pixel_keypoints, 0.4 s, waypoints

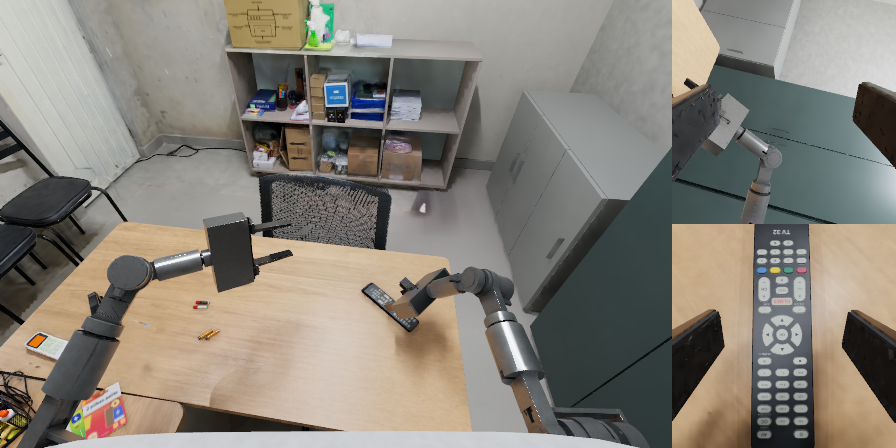R 187 234 981, -37 35 86, 74 -45 50, 69. L -121 36 768, 87 -21 45, 3 -89 -46, 76. Base. Camera 901, 0 -74 -68

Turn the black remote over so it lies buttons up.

R585598491553620494569598490 L400540500449494498451549502 B500500500
